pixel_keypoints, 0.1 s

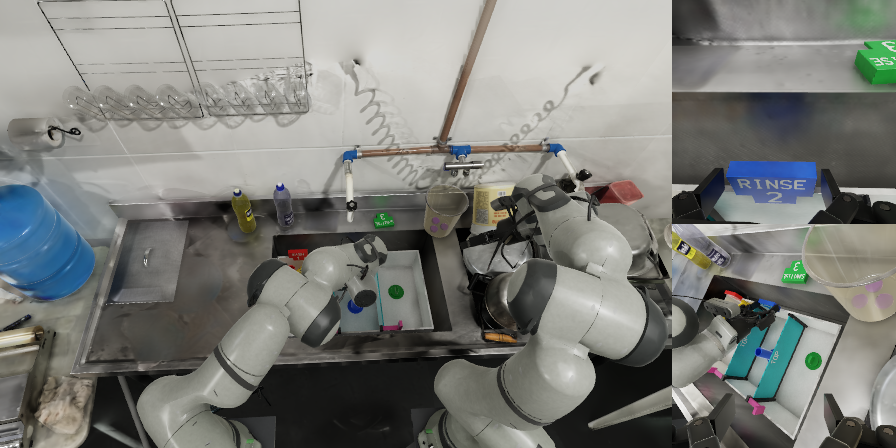R 406 61 1224, -61 30 73, 75 -10 66, 80. L 67 100 1516, -5 -36 93, 100 -5 3, 86. Camera 1250, 0 -56 -83

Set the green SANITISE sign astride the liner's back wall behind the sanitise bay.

R668513500622533498642527503 L523567478533543480505546480
